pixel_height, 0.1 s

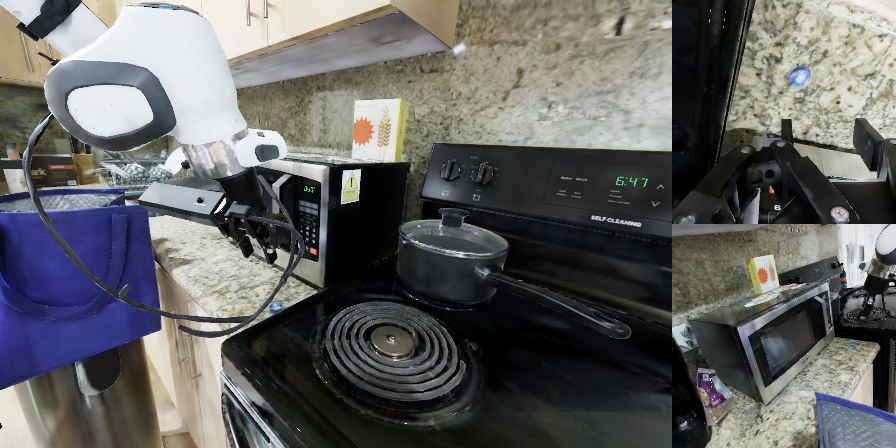R -126 194 444, 16 93 34, -91 0 42, 48. Camera 329, 1 29 96, 100 -5 0

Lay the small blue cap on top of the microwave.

R262270108499494500501
